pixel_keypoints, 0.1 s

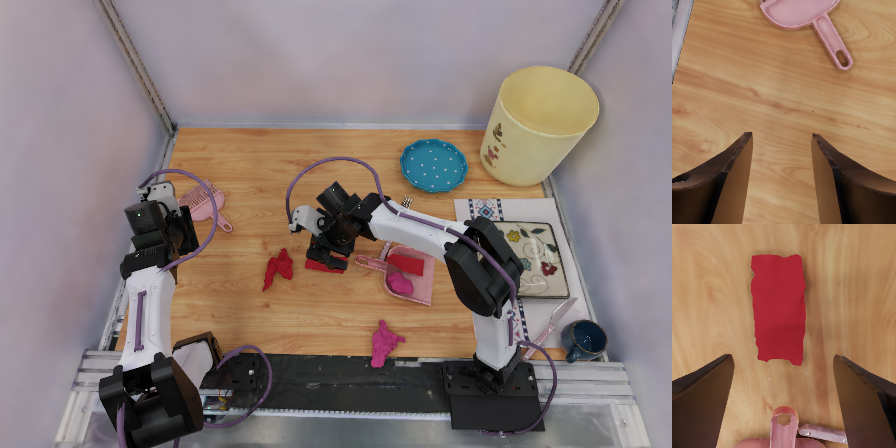R -9 68 995, -46 35 81, 16 -87 47, 75. L -355 31 935, -17 -30 94, 97 -21 10, 43. Camera 966, -2 -51 -86

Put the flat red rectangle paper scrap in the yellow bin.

R520518500492573494499518501 L336549500360516500336524500
